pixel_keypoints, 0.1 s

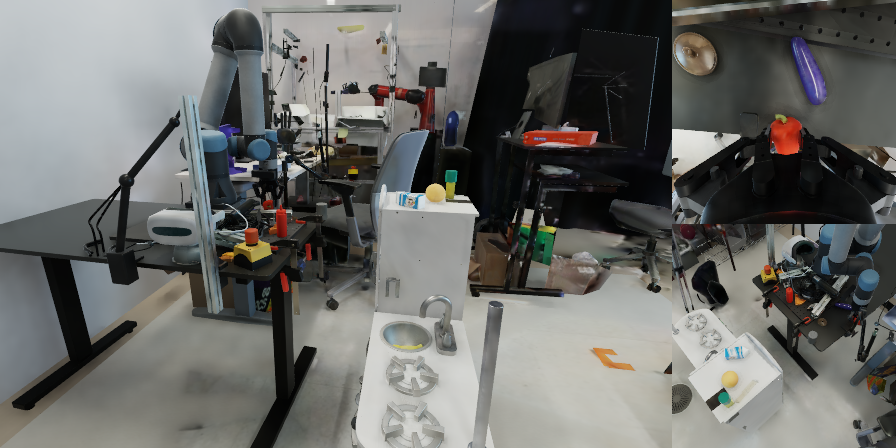R -283 -87 1530, -5 93 37, -99 -8 9, 36. Camera 974, 0 -95 -31

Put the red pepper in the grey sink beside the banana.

R433419492436461493431461491
